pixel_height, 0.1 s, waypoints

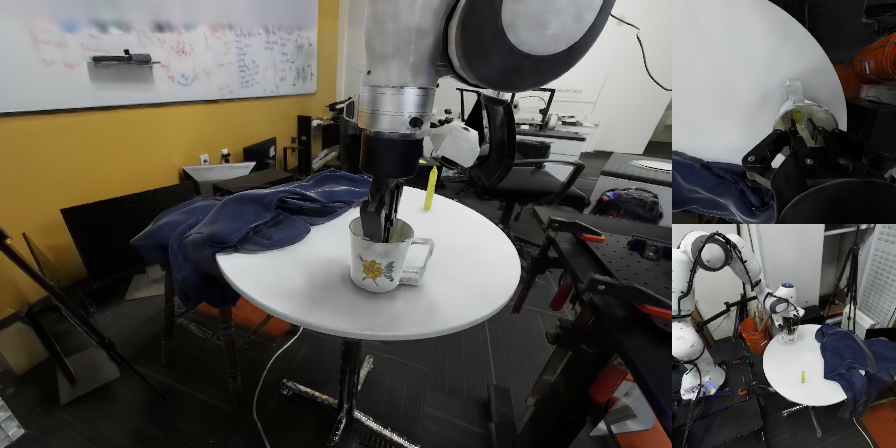R 74 223 374, 1 100 -1, -40 0 -92, 26. Camera 282, 2 45 89, 100 -4 0

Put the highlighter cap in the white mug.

R384202129500500500499
